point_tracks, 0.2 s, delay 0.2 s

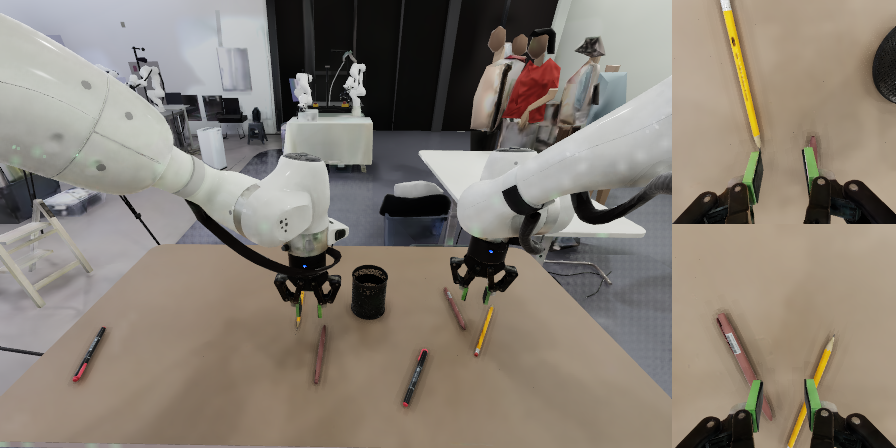R 326 169 728, 0 89 46, 95 14 -26, 36. L -58 190 683, -1 89 46, 100 3 -4, 36. Camera 534, 0 -89 -46
0: (486.7, 252.8, 0.673)
1: (462.3, 293.8, 0.736)
2: (488.1, 298.6, 0.721)
10: (307.5, 265.6, 0.628)
11: (322.1, 311.0, 0.682)
12: (296.7, 310.0, 0.684)

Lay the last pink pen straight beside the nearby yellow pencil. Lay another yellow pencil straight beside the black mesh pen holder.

0: (507.2, 257.1, 0.659)
1: (481.0, 296.3, 0.728)
2: (507.2, 305.5, 0.701)
10: (318.7, 288.7, 0.565)
11: (333.7, 337.0, 0.619)
12: (305.8, 335.2, 0.623)
